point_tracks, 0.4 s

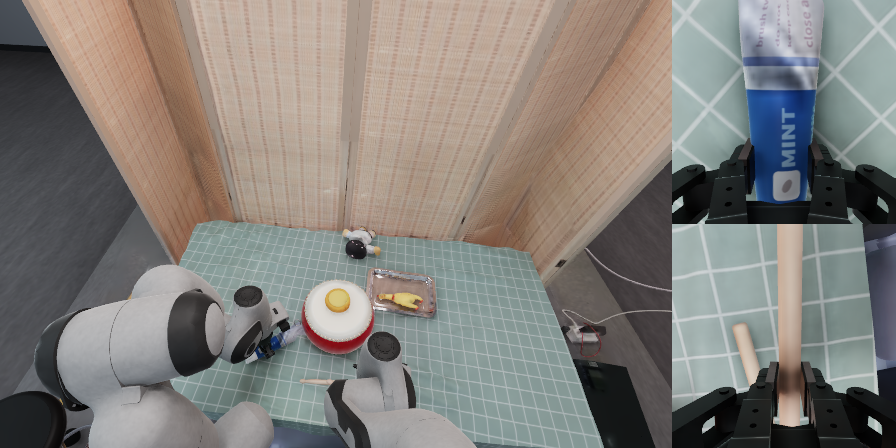R 88 474 905, -3 68 73, -27 70 -66, 15. L -229 399 1033, -4 68 74, 56 62 -54, 32. Camera 1059, 4 -68 -73
0: (372.3, 378.1, 0.817)
1: (368.6, 385.6, 0.917)
2: (366.1, 398.5, 0.894)
10: (259.9, 331.9, 0.944)
11: (268.6, 354.7, 1.018)
12: (261.5, 341.2, 1.047)

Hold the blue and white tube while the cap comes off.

0: (349.0, 380.9, 0.824)
1: (346.7, 390.6, 0.919)
2: (346.0, 398.2, 0.906)
10: (253.7, 333.0, 0.937)
11: (260.7, 351.7, 1.020)
12: (258.0, 346.4, 1.031)
